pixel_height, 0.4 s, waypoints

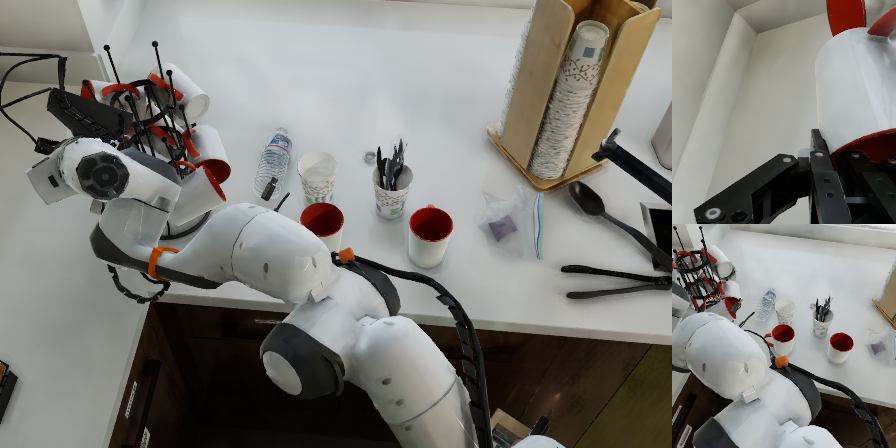R -500 956 893, -49 56 67, 82 56 13, 7. Camera 1245, 0 80 60, 100 0 0

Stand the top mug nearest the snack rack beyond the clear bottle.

R036085450486497560493
